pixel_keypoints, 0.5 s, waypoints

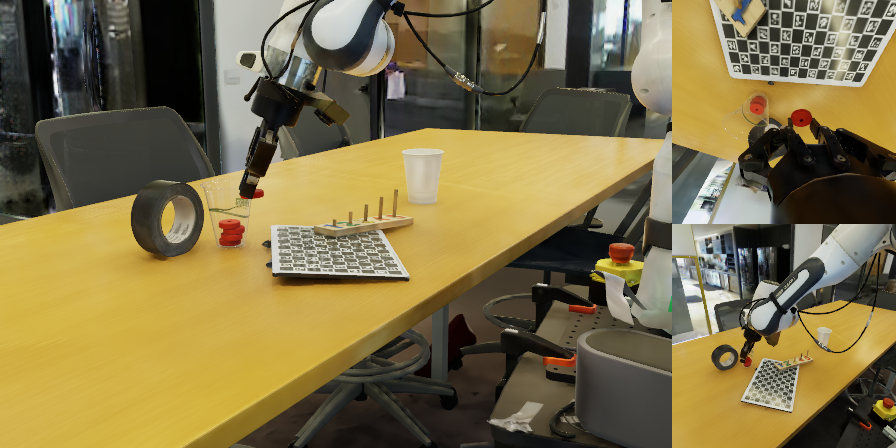R -139 -57 1248, -35 92 20, 14 26 -95, 36. Camera 349, -2 -97 -23

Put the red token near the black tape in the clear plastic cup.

R409299538402406527402410555
